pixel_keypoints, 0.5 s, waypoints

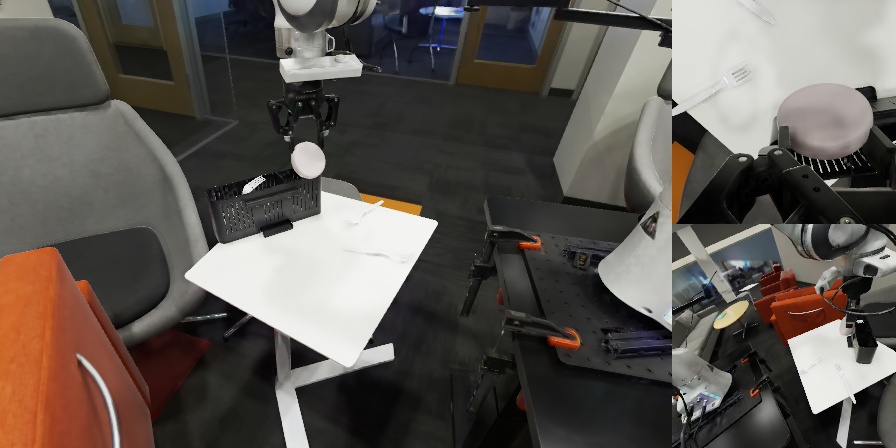R -60 -159 758, 2 85 53, -93 21 -31, 58. Camera 536, 3 -80 -60

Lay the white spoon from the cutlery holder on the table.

R488392476509478454476488457
